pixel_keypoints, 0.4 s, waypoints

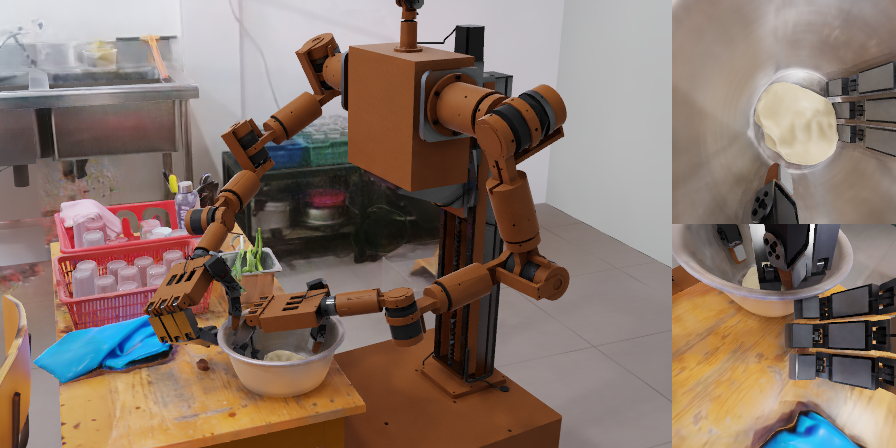R -242 242 1732, 64 64 43, 72 -69 -3, 8, tips -140 -57 125, -116 -78 115, -83 -95 109, -64 -122 98. L -85 289 1755, 35 86 37, -77 49 -40, 87, tips -133 49 137, -184 151 119, -154 175 115, -124 198 114. Base. Camera 913, 0 -94 -34

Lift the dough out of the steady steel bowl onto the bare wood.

R351615499384672499395656499i501500503m495494505r495495505 L442623498445707500480669498i500500501m499501502r500500499
